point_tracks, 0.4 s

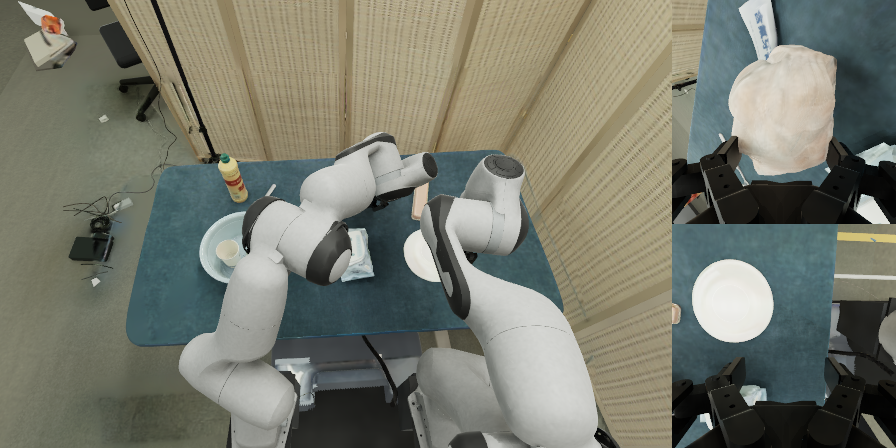R 303 64 933, 1 51 86, 7 86 -51, 70. L 81 -98 1234, -51 17 84, 49 87 12, 73. Camera 1141, 0 -51 -86
0: (468.6, 224.9, 0.830)
1: (450.4, 233.6, 0.957)
2: (458.5, 264.9, 0.910)
10: (381.8, 185.6, 1.133)
11: (366.5, 206.9, 1.240)
12: (353.4, 182.9, 1.229)

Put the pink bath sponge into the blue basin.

0: (468.6, 224.9, 0.831)
1: (450.4, 233.6, 0.957)
2: (458.5, 264.8, 0.911)
10: (360.9, 180.9, 1.068)
11: (347.6, 200.5, 1.174)
12: (337.4, 187.5, 1.169)
